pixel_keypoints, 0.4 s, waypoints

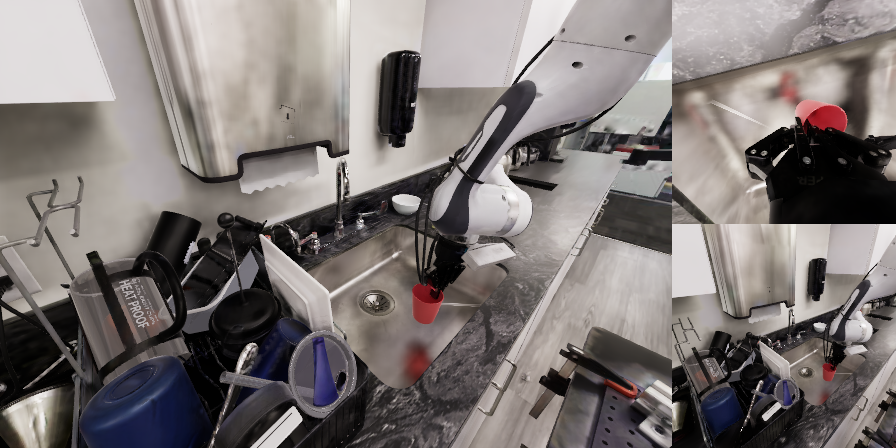R 265 181 688, -12 90 41, -88 10 -46, 4. Camera 466, -1 -89 -46

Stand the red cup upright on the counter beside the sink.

R648456483635522480632523485
